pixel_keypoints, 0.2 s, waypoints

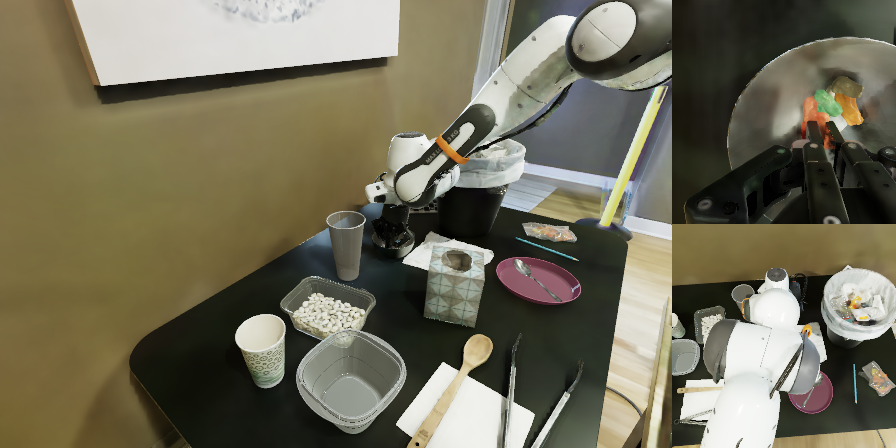R 156 75 997, -6 84 53, 77 38 -51, 9. Camera 562, -4 -88 -47

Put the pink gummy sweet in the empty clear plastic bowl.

R561461459551515459557519464
